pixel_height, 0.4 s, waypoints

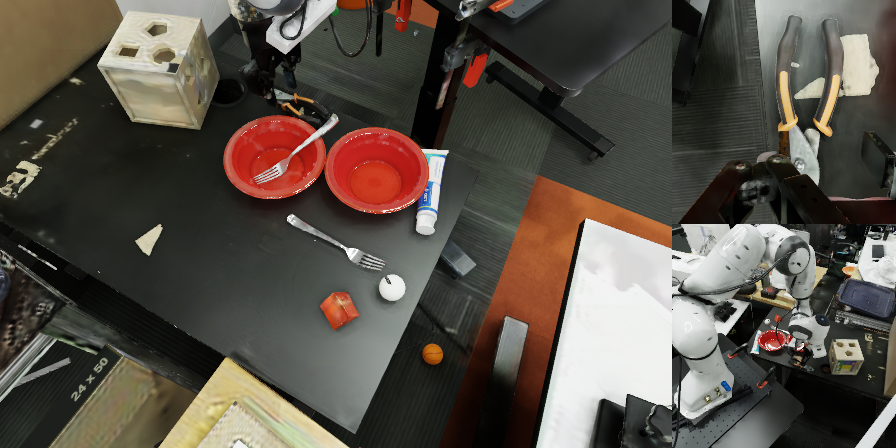R -104 614 607, 12 99 -12, -55 -3 -83, 56. Camera 653, 0 89 46, 100 0 0

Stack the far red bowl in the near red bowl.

R267073099480453517498
